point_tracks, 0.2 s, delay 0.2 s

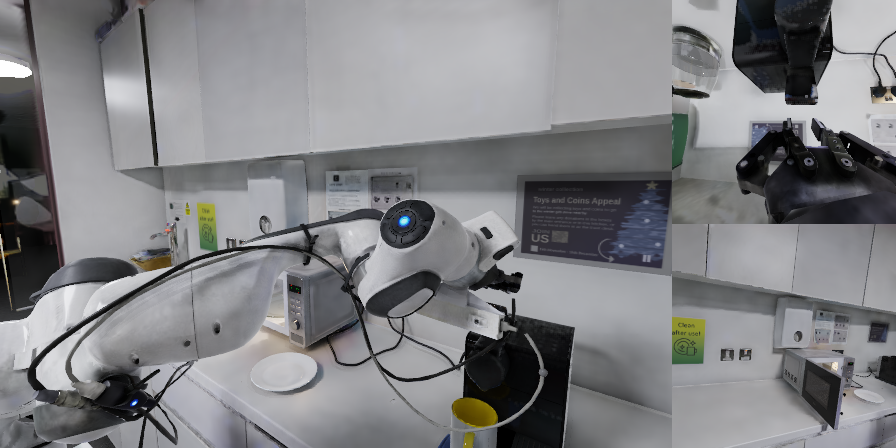R 309 117 635, 66 35 66, -68 -8 73, 39. Camera 560, -2 -99 -14
0: (472.3, 268.5, 0.556)
1: (513.3, 288.4, 0.613)
2: (481.3, 281.6, 0.656)

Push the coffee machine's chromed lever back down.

0: (470.2, 280.7, 0.546)
1: (508.5, 299.1, 0.608)
2: (481.8, 292.7, 0.643)
